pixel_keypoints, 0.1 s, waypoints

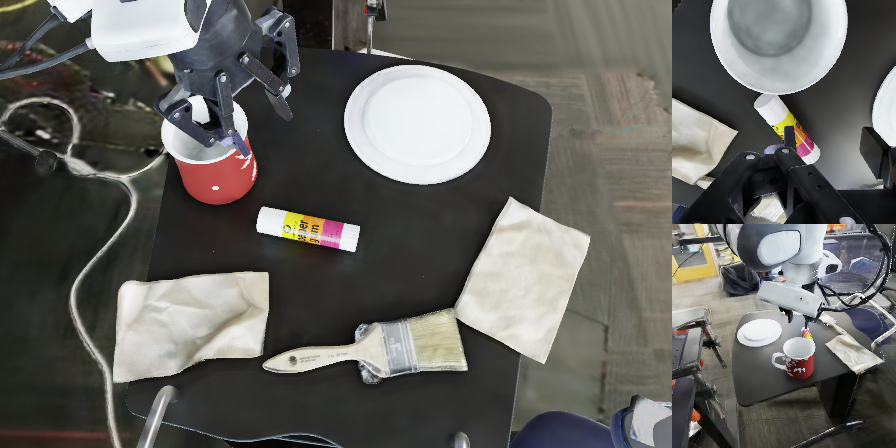R -76 -97 524, 23 49 84, 72 -67 19, 51. Camera 560, 1 -45 -90

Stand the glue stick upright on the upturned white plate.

R387303518425463509466375515
